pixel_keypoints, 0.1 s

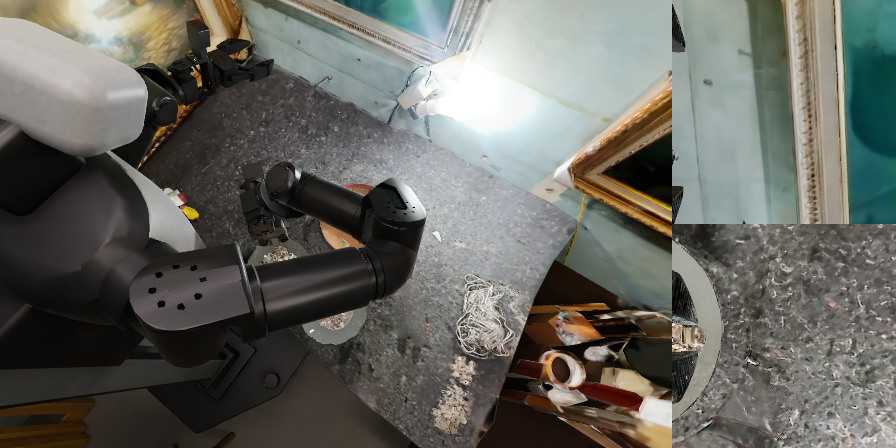R -166 49 953, 0 37 93, 97 -23 9, 19. L -199 -477 953, 67 -57 48, 73 64 -26, 92. Camera 951, 0 -37 -93

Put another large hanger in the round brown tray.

R433507517435532515446528514
